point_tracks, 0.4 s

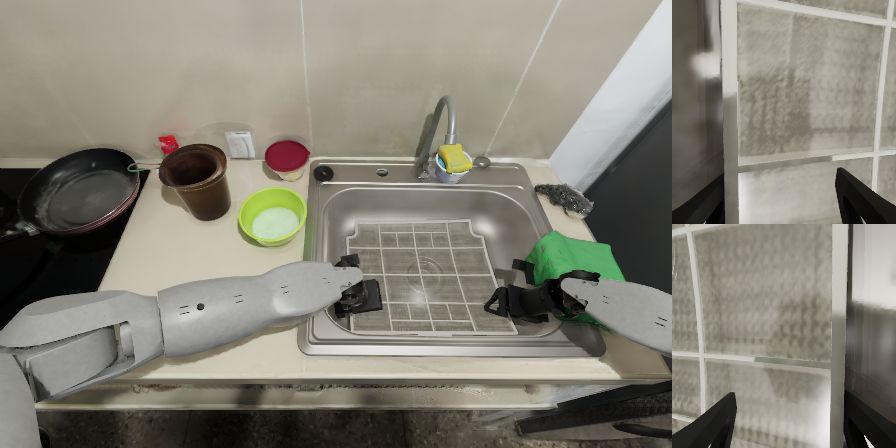R 405 213 825, -34 39 86, 93 27 25, 62. L 63 200 824, 21 42 88, 97 -20 -14, 62. Base. Head 0 54. Camera 712, 1 -58 -81
0: (540.8, 300.5, 0.722)
1: (485.3, 306.3, 0.815)
2: (512.1, 313.1, 0.835)
10: (353.3, 293.4, 0.718)
11: (377.8, 301.8, 0.819)
12: (345.3, 307.4, 0.830)
base: (0.000, 0.000, 0.000)
head: (0.000, 0.943)

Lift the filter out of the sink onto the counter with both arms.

0: (544.8, 301.1, 0.712)
1: (490.0, 306.9, 0.806)
2: (512.9, 312.8, 0.824)
10: (352.1, 292.7, 0.710)
11: (376.7, 300.9, 0.811)
12: (344.0, 306.6, 0.822)
